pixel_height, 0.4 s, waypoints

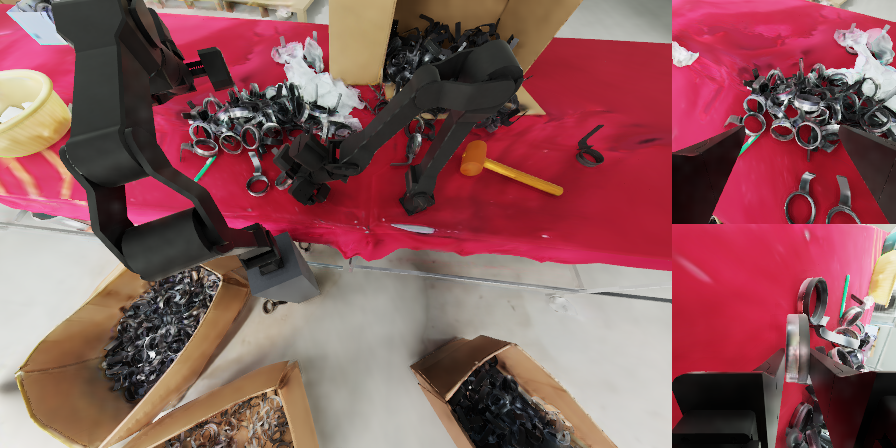R -139 496 368, -71 63 30, -59 -77 22, 16. L -320 277 452, -28 66 70, 93 0 37, 86. Camera 546, 0 92 40, 100 0 0

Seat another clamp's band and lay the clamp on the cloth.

R291180047500500500523 L192088270500500500500
